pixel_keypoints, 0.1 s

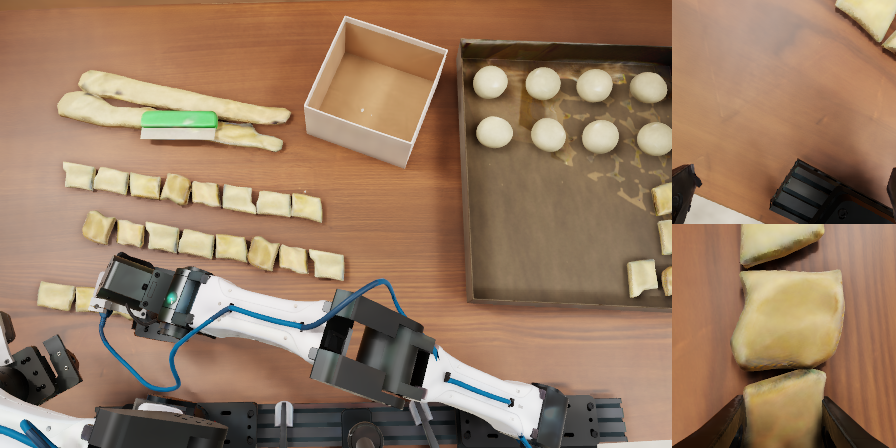R -288 134 907, -45 19 87, 16 -95 29, 36. L -402 211 766, -8 13 99, 86 -50 13, 94. Camera 919, -1 -29 -96

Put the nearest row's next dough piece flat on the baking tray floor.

R331612462310644465318595464 L159755500243700500165767500
